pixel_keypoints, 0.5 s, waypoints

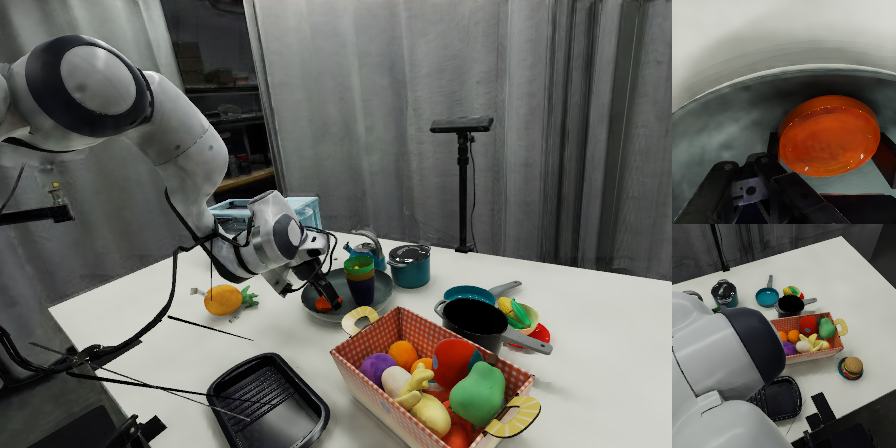R -15 206 883, 43 78 45, -49 -21 84, 69. Camera 486, -15 -94 -32

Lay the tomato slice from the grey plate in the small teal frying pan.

R455504410484566433475556399
